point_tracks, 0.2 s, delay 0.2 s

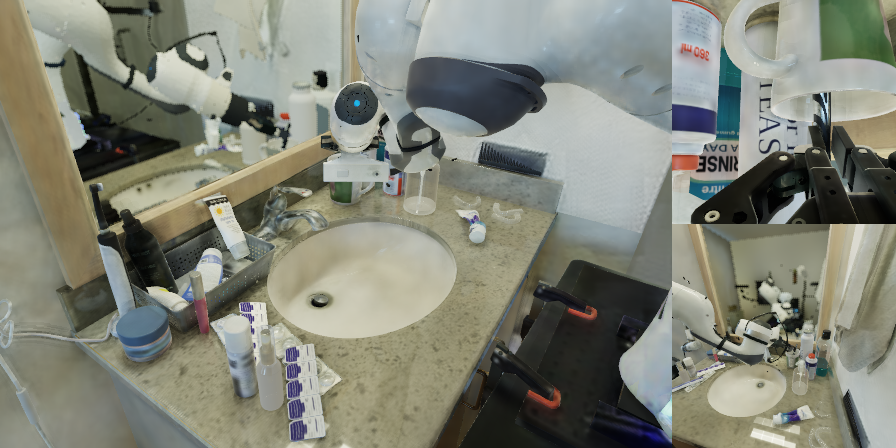R 30 -180 1048, -1 5 100, -100 -1 -1, 14. Camera 504, 0 -86 -50
0: (350.9, 137.4, 0.928)
1: (355.7, 149.7, 1.048)
2: (341.5, 149.5, 1.047)

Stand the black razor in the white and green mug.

0: (352.4, 139.5, 0.933)
1: (353.7, 151.9, 1.053)
2: (345.3, 151.8, 1.053)
